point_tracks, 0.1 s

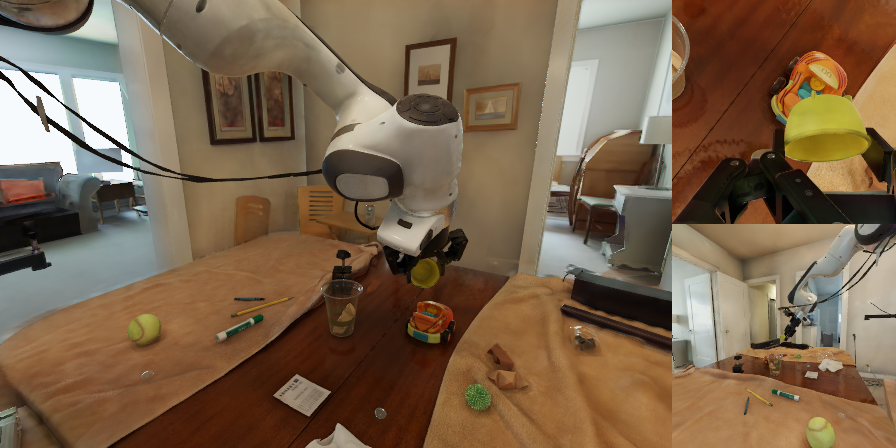R 168 94 622, 19 66 72, 97 -23 -4, 59. Camera 445, -1 -96 -27
0: (424.7, 232.9, 0.536)
1: (403.7, 278.0, 0.624)
2: (444.5, 269.0, 0.621)

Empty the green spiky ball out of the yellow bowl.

0: (399.3, 219.2, 0.560)
1: (394.4, 267.3, 0.638)
2: (413.9, 262.0, 0.638)
